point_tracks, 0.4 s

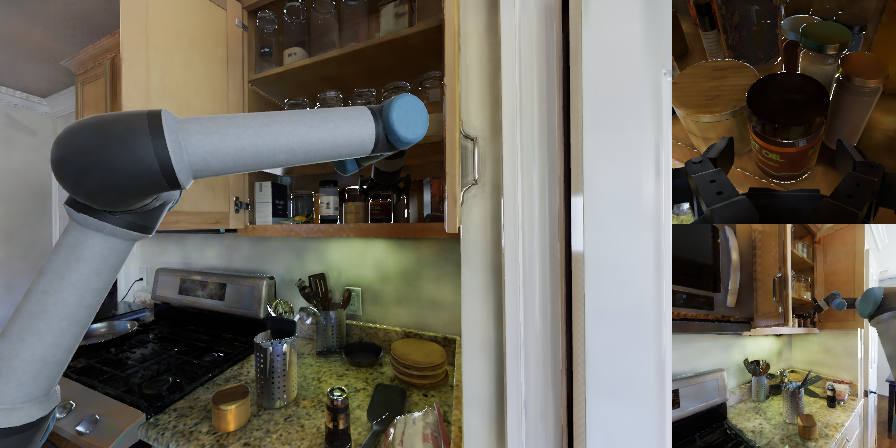R 134 -70 797, 3 55 83, 100 -2 -3, 75. Camera 518, -1 -100 0
0: (386.6, 171.0, 0.697)
1: (365.5, 200.4, 0.799)
2: (397.8, 199.8, 0.796)

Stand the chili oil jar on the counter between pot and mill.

0: (386.2, 179.8, 0.720)
1: (365.5, 207.3, 0.821)
2: (396.9, 207.0, 0.818)
